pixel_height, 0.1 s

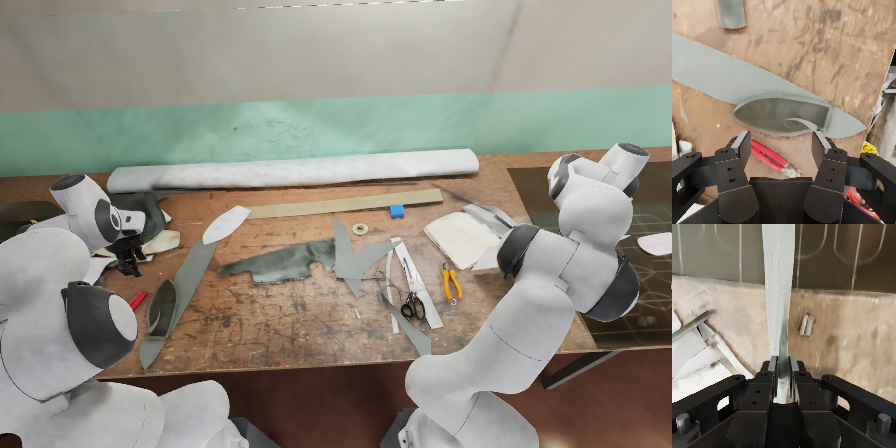R 729 832 660, 0 100 -2, 7 -1 -100, 9. L -603 796 533, 0 100 -1, 23 -1 -97, 53. Camera 1063, -2 76 65, 100 2 0

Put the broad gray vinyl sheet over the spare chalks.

R568243215501500500491 L154265251501500500485
